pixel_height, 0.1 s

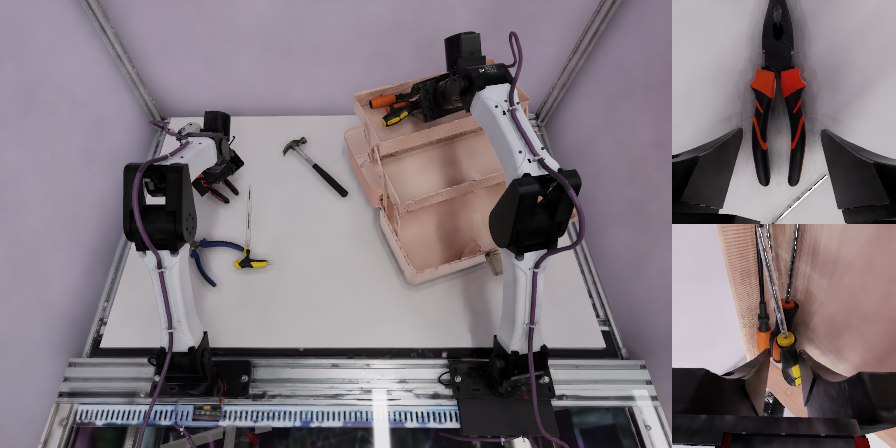R 171 631 693, -16 74 66, 29 67 -68, 34. L -344 830 633, -44 80 40, 67 0 74, 88. Camera 858, -2 86 51, 100 2 0

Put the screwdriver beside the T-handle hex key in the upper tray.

R414108215497500499502 L217183018499500498501
